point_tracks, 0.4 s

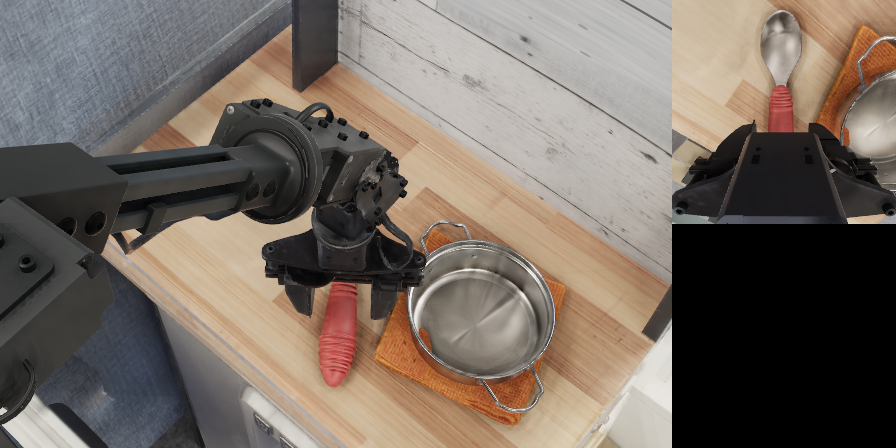R 6 48 624, 2 51 86, 100 6 -6, 43. Camera 595, 0 -54 -84
0: (342.3, 199.3, 0.521)
1: (297.5, 292.7, 0.626)
2: (391.5, 298.8, 0.622)

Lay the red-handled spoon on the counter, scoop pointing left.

0: (339.1, 219.5, 0.540)
1: (326.5, 309.9, 0.643)
2: (355.5, 311.8, 0.642)
